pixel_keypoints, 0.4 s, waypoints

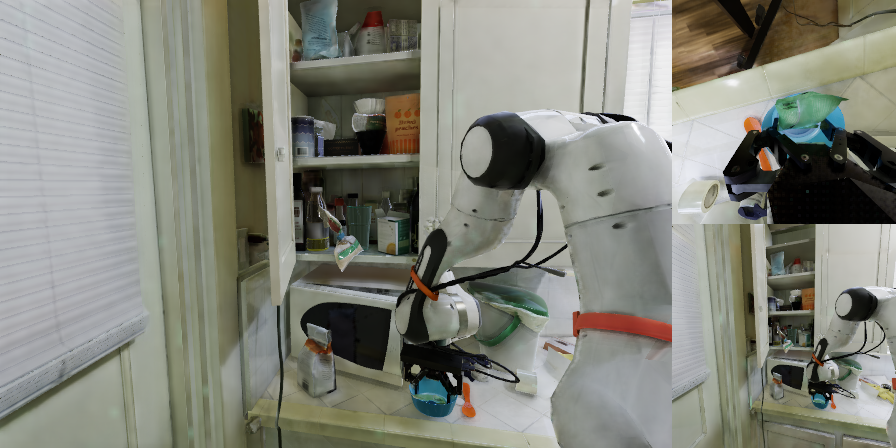R 248 452 832, 3 99 14, -89 -4 45, 76. Camera 560, -1 -99 -10

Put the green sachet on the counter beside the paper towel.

R597697500607767511585757489
